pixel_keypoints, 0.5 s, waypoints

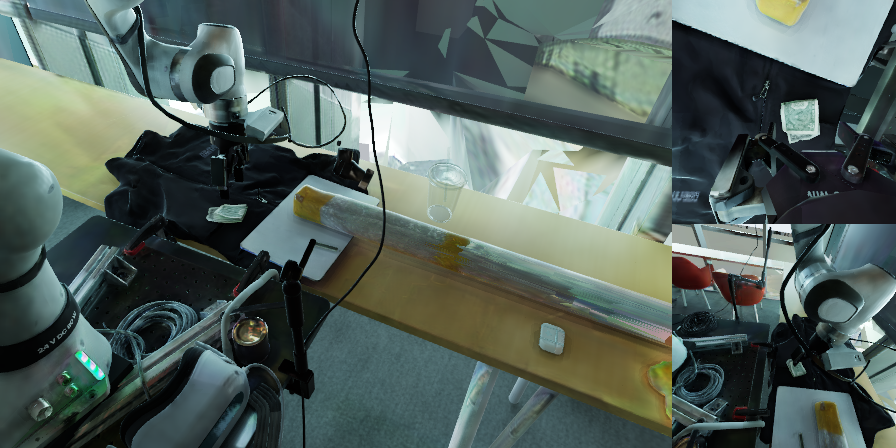R -230 -75 1067, -3 86 51, -16 50 -85, 88. Camera 745, 0 -74 -67

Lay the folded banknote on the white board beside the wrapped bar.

R391369509404430510388462504
